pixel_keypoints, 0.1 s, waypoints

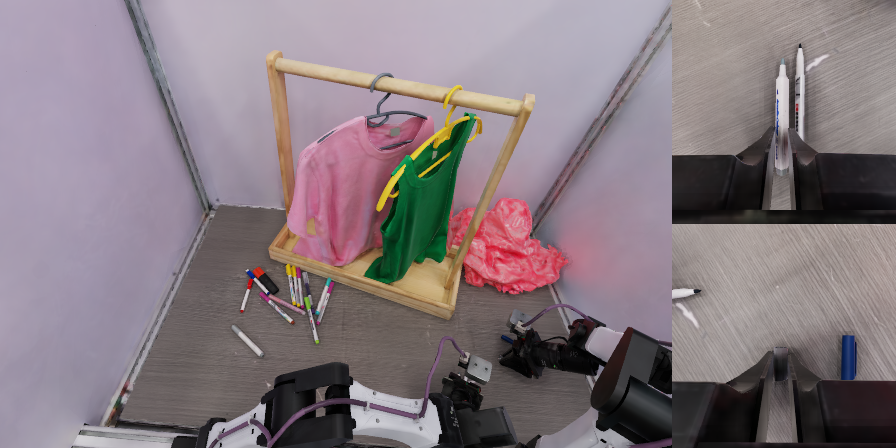R 427 340 849, -62 14 77, 58 -57 58, 12. L 266 399 763, 38 -5 93, 88 33 -34, 12. Camera 864, 1 -69 -73

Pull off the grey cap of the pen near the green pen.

R721713500667702506669693497 L610812514616767516608760511
